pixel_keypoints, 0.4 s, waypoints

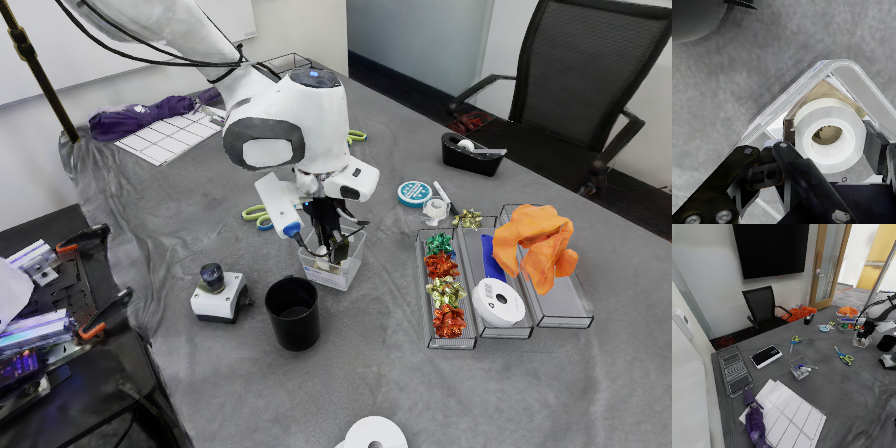R -12 57 779, 5 74 67, -37 -61 70, 52. Camera 617, -5 -74 -68

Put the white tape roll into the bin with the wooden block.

R493472500506567495489523505
